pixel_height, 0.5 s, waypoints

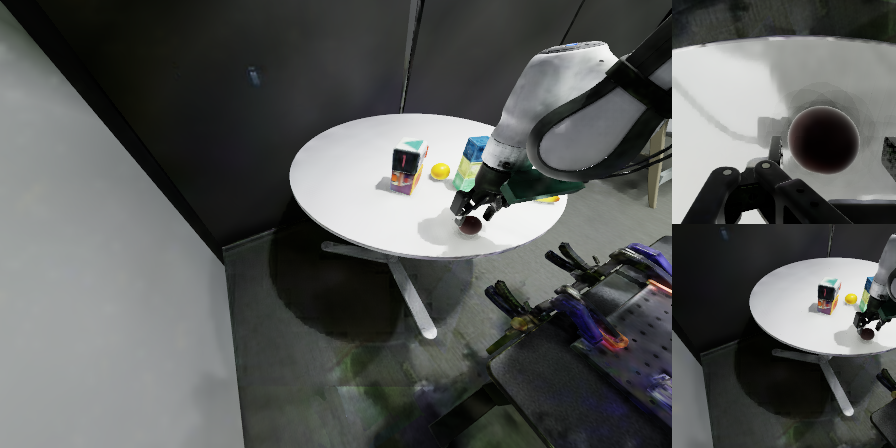R 318 410 384, -1 100 0, -99 -1 -16, 74. Camera 455, -6 71 70, 100 8 0

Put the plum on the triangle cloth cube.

R469225026499501498499
